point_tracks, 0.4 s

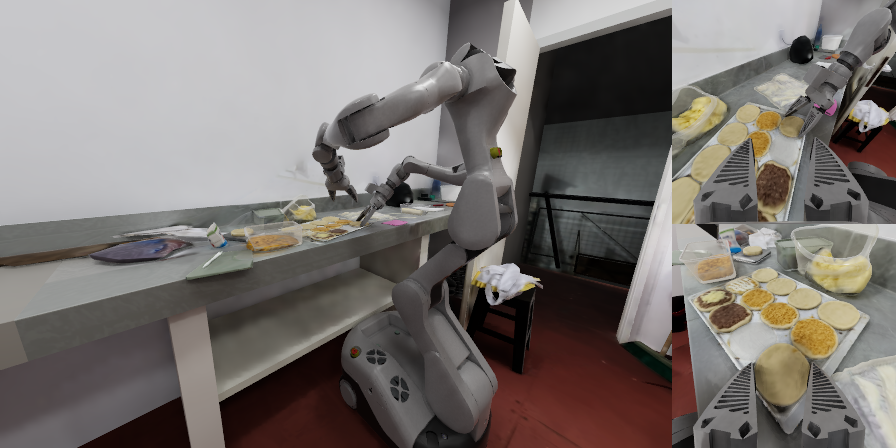R 133 -11 1297, -61 78 11, -11 -22 97, 97. L 43 -118 1137, 25 46 85, 95 6 -32, 104. Camera 300, 0 -98 -22
0: (374.4, 204.5, 1.284)
1: (362.8, 224.4, 1.241)
2: (358.3, 219.8, 1.354)
10: (338.8, 184.0, 1.035)
11: (357.6, 199.7, 1.117)
12: (332.7, 198.9, 1.156)

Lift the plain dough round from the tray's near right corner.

0: (374.6, 205.4, 1.286)
1: (363.2, 225.3, 1.242)
2: (358.6, 220.5, 1.357)
10: (338.8, 184.0, 1.035)
11: (357.8, 199.6, 1.117)
12: (332.5, 198.8, 1.156)
